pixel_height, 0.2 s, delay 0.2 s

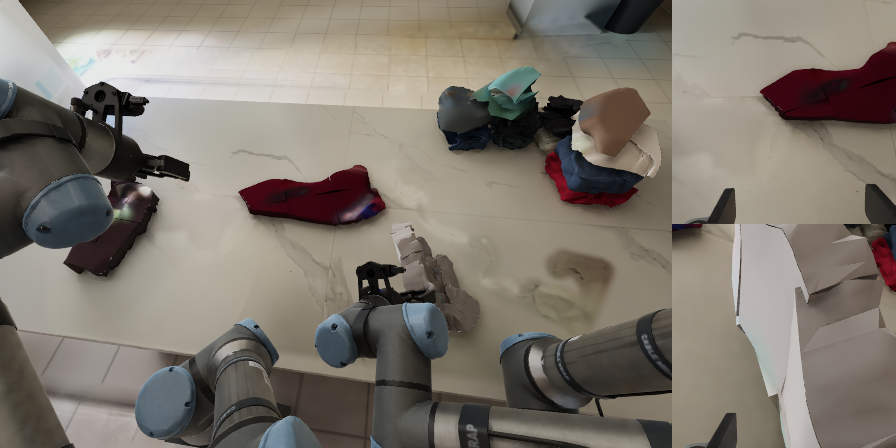R 147 710 268, 55 66 51, 82 -53 -20, 87. L -353 450 416, 7 88 48, 99 -1 -13, 87. Camera 875, -3 84 54, 100 4 0

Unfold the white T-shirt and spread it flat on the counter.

R412285202499500512501 L168175425500500500499
